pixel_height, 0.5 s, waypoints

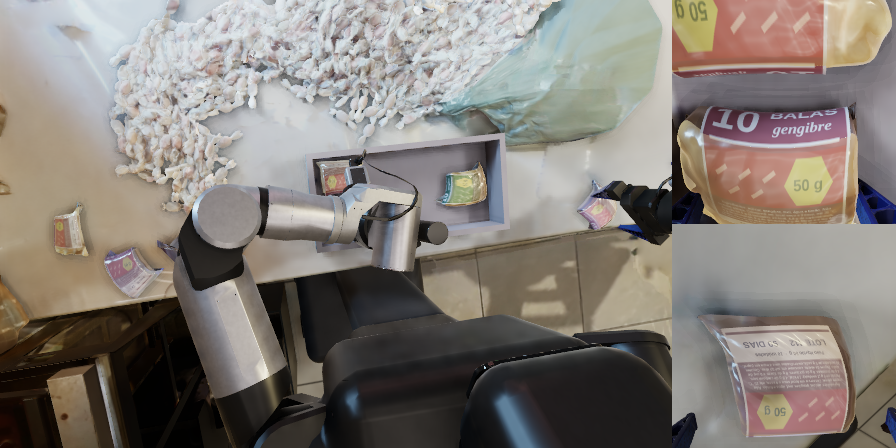R 708 864 -78, 0 100 0, 71 0 -70, 102. L 107 878 -97, -15 99 -2, 98 15 10, 80. Camera 914, 9 99 -12, 100 -9 0

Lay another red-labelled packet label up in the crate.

R600209017500495500497 L354224100501499499499
